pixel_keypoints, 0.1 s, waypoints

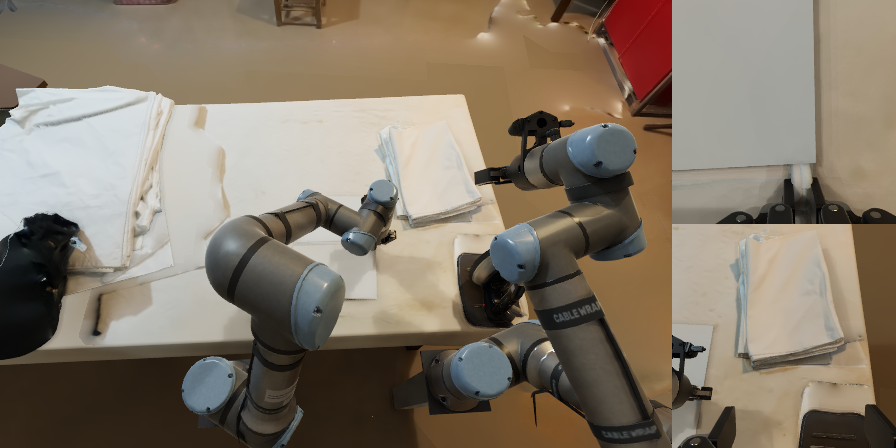R 361 -97 822, -4 2 100, 100 -4 4, 88. L 118 69 1191, 0 47 88, 100 1 0, 14. Camera 1096, 1 -47 -88

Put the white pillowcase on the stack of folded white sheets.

L539506495539532496532532496
